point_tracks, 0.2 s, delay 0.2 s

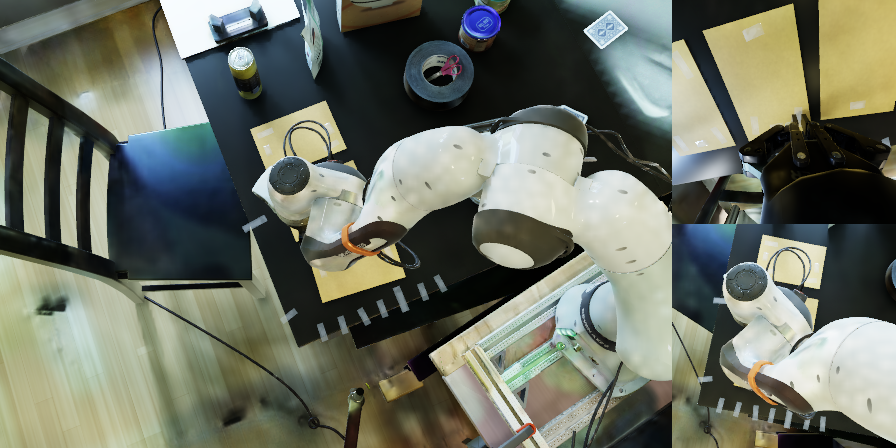R -70 4 1407, 2 25 97, 18 95 -25, 13. Camera 1383, -1 -25 -97
0: (299.8, 211.5, 1.291)
1: (302.6, 218.8, 1.411)
2: (305.2, 233.2, 1.403)

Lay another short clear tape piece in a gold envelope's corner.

0: (300.3, 212.0, 1.293)
1: (302.8, 216.9, 1.415)
2: (306.2, 236.2, 1.404)
